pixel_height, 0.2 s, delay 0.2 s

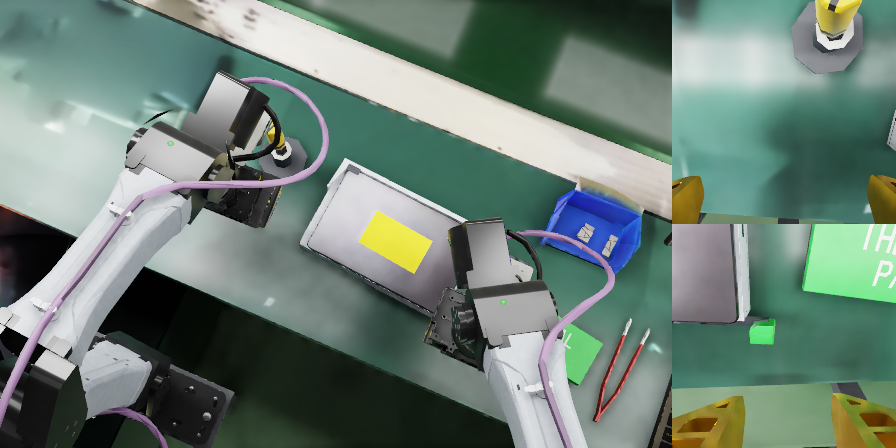R 153 964 96, 0 100 2, 91 1 -42, 40. L -132 947 280, 2 97 23, 92 7 -37, 80. Camera 1064, 0 97 24, 100 0 0

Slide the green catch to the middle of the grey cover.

R450321084506507497499 L203205105475511504501
